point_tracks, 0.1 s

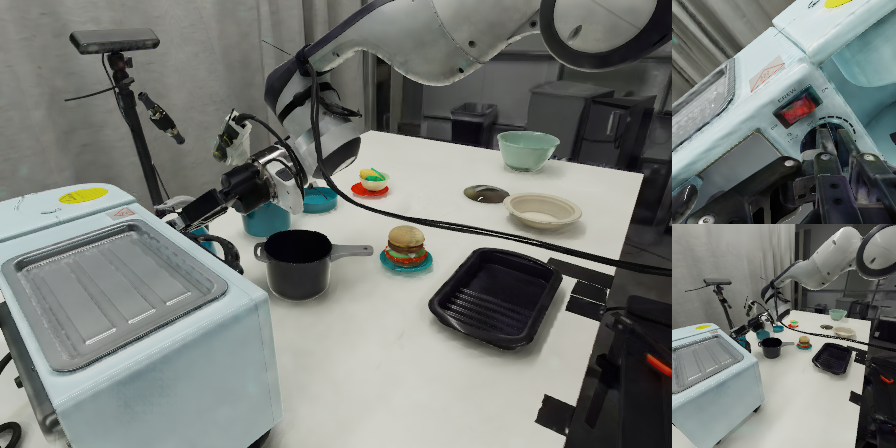R -252 11 609, -74 48 -46, -41 21 89, 9. Camera 435, -3 -89 -46
0: (235.0, 194.9, 0.665)
1: (165.7, 229.7, 0.597)
2: (164.8, 233.5, 0.622)

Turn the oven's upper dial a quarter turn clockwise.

0: (237.9, 198.1, 0.665)
1: (166.8, 230.6, 0.601)
2: (169.6, 238.4, 0.617)
